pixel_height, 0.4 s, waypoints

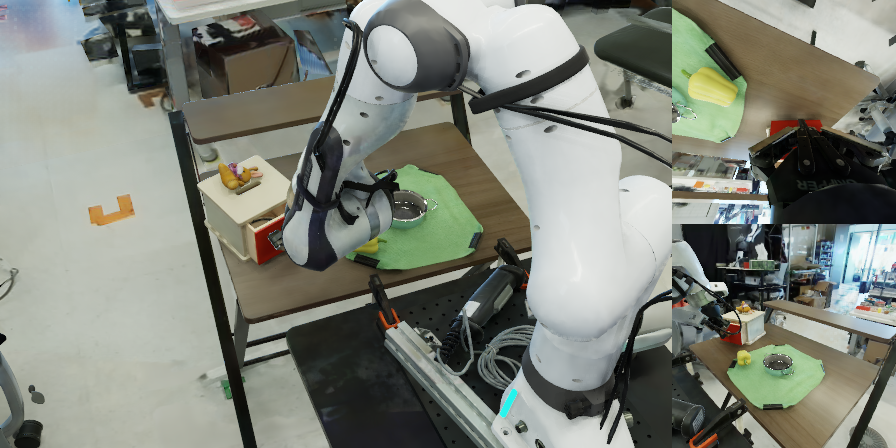R -85 985 996, -25 92 30, -77 0 -63, 0. Camera 1044, 0 68 73, 100 0 0

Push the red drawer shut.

R283239055499499499500
